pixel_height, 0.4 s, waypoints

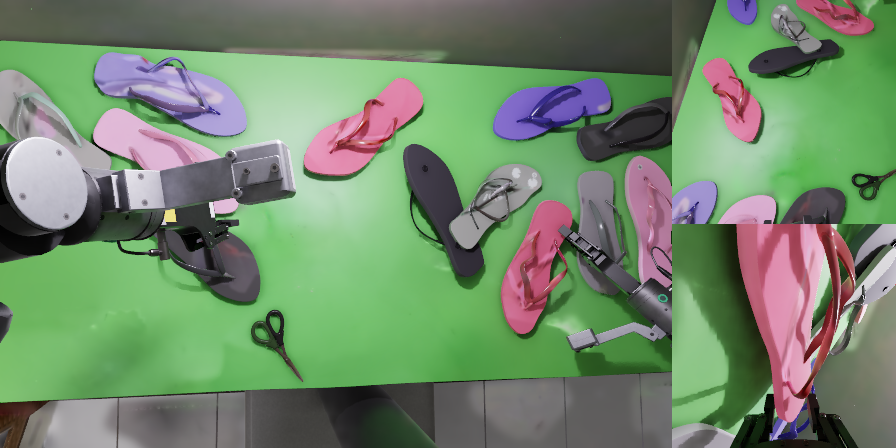R 538 804 41, -52 50 69, -57 -81 15, 29. L -41 577 57, 45 89 8, 18 0 -98, 29. Camera 848, 15 99 7, 99 -15 0

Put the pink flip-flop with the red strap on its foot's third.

R593254073499500499501 L224208270500500500501
